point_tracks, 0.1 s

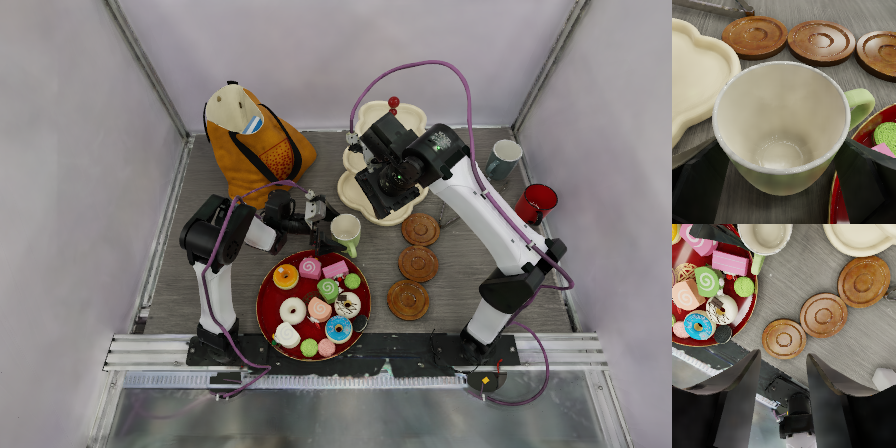R 105 -35 777, -21 16 97, 81 -53 26, 37. L 19 25 1021, 100 6 4, -3 86 -51, 81. Camera 963, -4 -50 -86
0: (408.1, 194.2, 0.661)
1: (375.1, 214.6, 0.770)
2: (395.9, 200.7, 0.785)
10: (299.7, 230.2, 1.016)
11: (342.5, 249.2, 0.995)
12: (343.4, 217.3, 1.046)

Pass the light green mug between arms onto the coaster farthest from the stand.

0: (408.1, 194.1, 0.661)
1: (375.2, 214.5, 0.770)
2: (395.8, 200.8, 0.785)
10: (298.9, 228.9, 1.008)
11: (342.3, 241.1, 0.998)
12: (342.7, 222.1, 1.029)
